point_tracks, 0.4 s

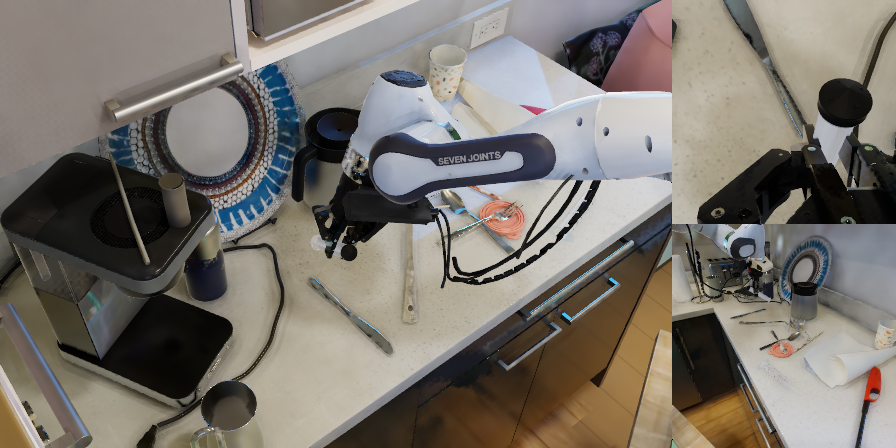R 1 45 1310, -29 76 58, -92 -6 -38, 21. Camera 1100, 0 -69 -72
0: (358.1, 196.0, 1.241)
1: (347.8, 250.8, 1.318)
2: (325.7, 249.6, 1.302)

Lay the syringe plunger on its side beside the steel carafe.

0: (361.3, 202.5, 1.269)
1: (341.9, 242.2, 1.363)
2: (332.8, 244.6, 1.352)
